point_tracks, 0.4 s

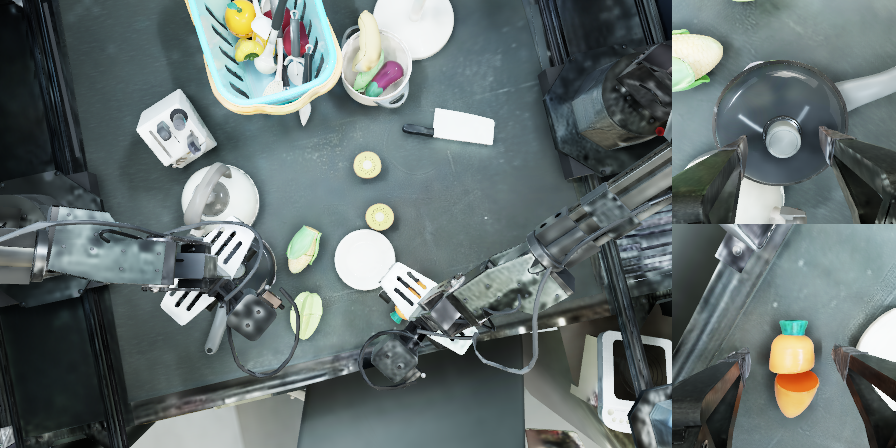R 115 138 696, -18 26 95, -75 -67 4, 62. L -155 70 656, 13 16 98, -62 79 -5, 54. Camera 727, 0 -6 -100
0: (436.8, 303.0, 0.582)
1: (426.1, 326.6, 0.694)
2: (387.9, 292.4, 0.698)
10: (199.8, 264.7, 0.539)
11: (219.2, 289.3, 0.655)
12: (249.7, 250.7, 0.658)

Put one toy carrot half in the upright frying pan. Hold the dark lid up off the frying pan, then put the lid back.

0: (436.8, 302.5, 0.582)
1: (416.0, 317.1, 0.695)
2: (397.9, 300.7, 0.697)
10: (199.7, 264.7, 0.539)
11: (227.6, 278.5, 0.656)
12: (241.1, 261.4, 0.657)
